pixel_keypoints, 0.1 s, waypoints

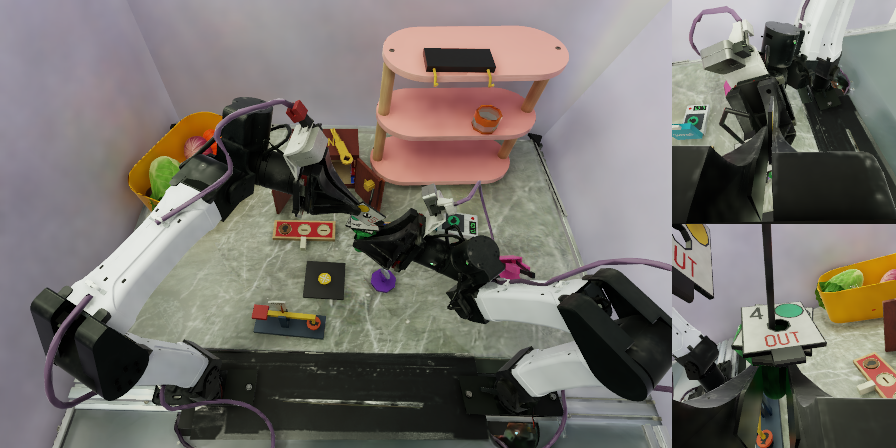R 47 27 701, -91 -40 -8, 19 -60 77, 18. L 28 -30 602, 97 26 -4, -24 83 -51, 3. Camera 846, 1 -55 -83

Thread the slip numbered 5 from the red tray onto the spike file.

R584559501525526510526516491 L446435493518468495520455491
